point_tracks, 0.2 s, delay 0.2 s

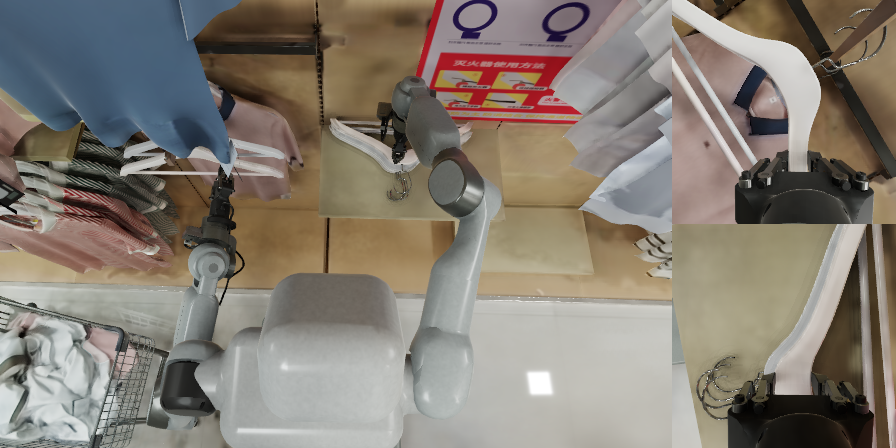R 187 -210 1392, 1 34 94, 16 -93 33, 46. L -288 -170 1178, 1 -93 36, 50 -31 -81, 24. Camera 1312, -1 -34 -94
0: (401.6, 135.6, 1.279)
1: (395.4, 165.3, 1.381)
2: (397.9, 146.6, 1.403)
10: (221.0, 200.7, 1.135)
11: (228.5, 155.1, 1.160)
12: (223.2, 162.3, 1.196)

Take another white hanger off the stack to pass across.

0: (401.7, 135.7, 1.279)
1: (396.3, 158.9, 1.389)
2: (397.1, 153.0, 1.395)
10: (221.0, 201.0, 1.137)
11: (230.8, 152.1, 1.147)
12: (221.1, 165.6, 1.214)
